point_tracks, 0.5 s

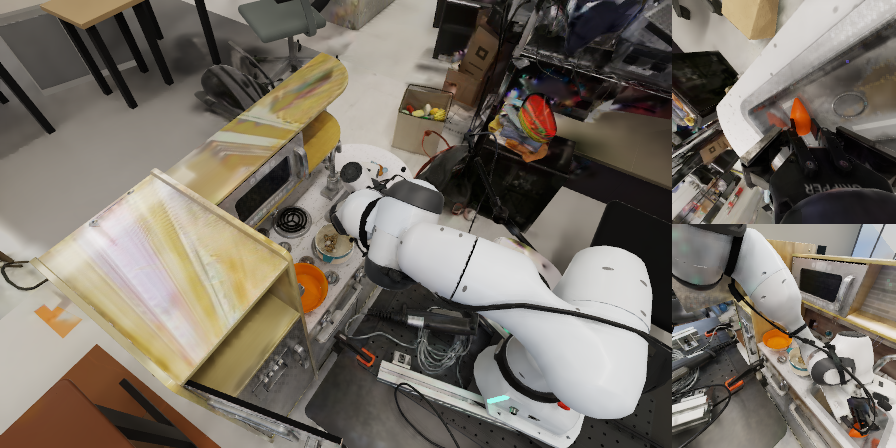R 142 -82 1354, 29 20 93, -87 47 17, 32. Camera 1027, 0 -57 -82
0: (367.1, 193.0, 1.242)
1: (380.2, 198.7, 1.350)
2: (367.8, 205.4, 1.359)

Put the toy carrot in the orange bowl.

0: (364.8, 178.1, 1.147)
1: (375.0, 187.8, 1.257)
2: (369.9, 190.6, 1.261)
